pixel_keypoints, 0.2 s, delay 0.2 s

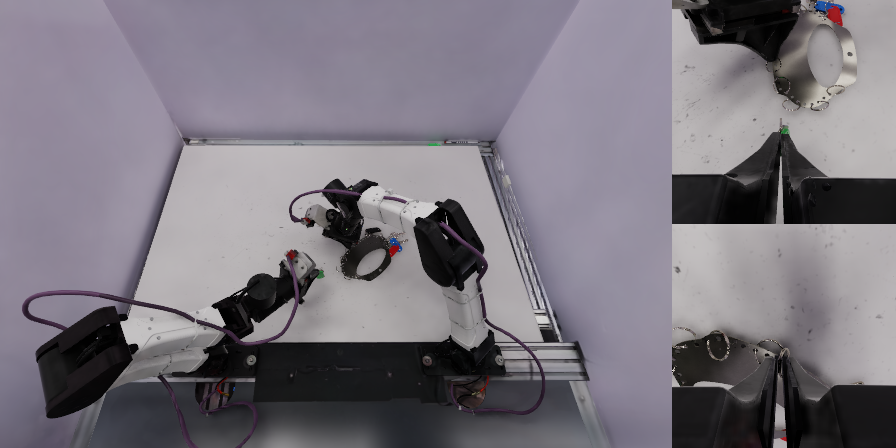R 35 59 928, -24 47 85, 22 -83 52, 3. L -53 124 802, 69 -45 56, 70 62 -36, 4. Camera 854, 0 -52 -86

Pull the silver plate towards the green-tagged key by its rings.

R517495505510528508511524503 L443613500482574502477568498
